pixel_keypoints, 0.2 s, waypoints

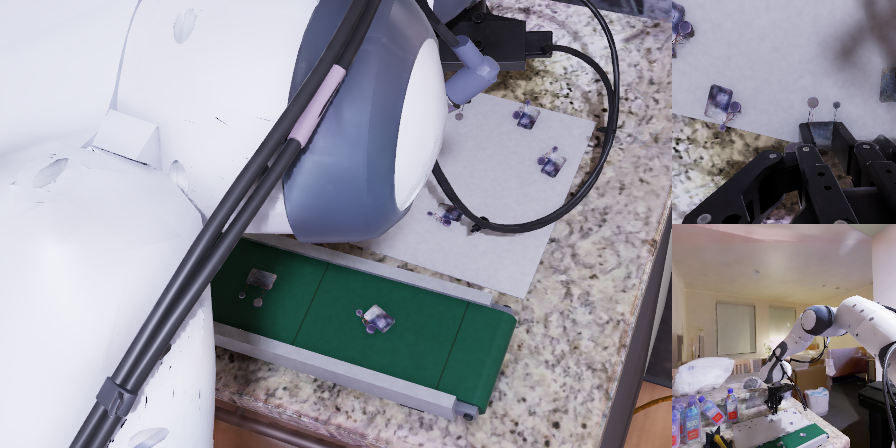R 115 -132 1069, 16 51 84, -98 -3 21, 21. Camera 863, -16 -52 -84

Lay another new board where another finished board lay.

R603168491623295493603295489
